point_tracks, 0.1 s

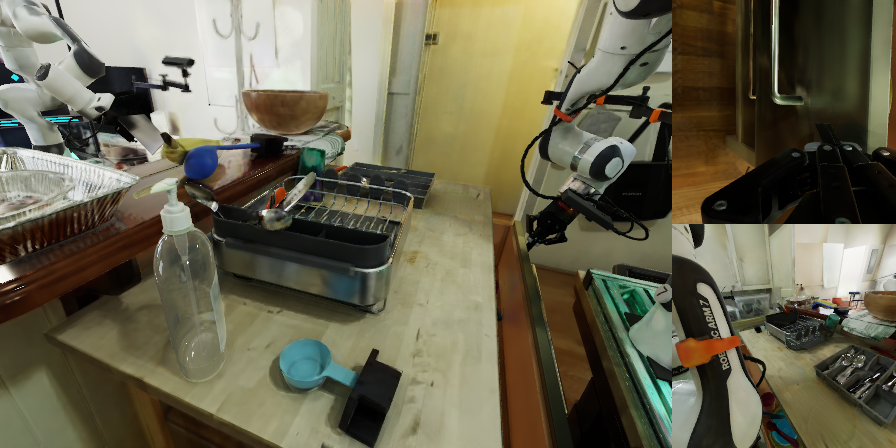R 560 68 946, -53 79 30, -82 -57 6, 0. Camera 387, 3 -89 -45
0: (558.5, 214.3, 0.910)
1: (531.1, 249.3, 0.946)
2: (525.2, 245.3, 0.947)

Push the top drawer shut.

0: (538.0, 222.7, 0.949)
1: (509.8, 254.5, 0.980)
2: (504.5, 250.2, 0.981)
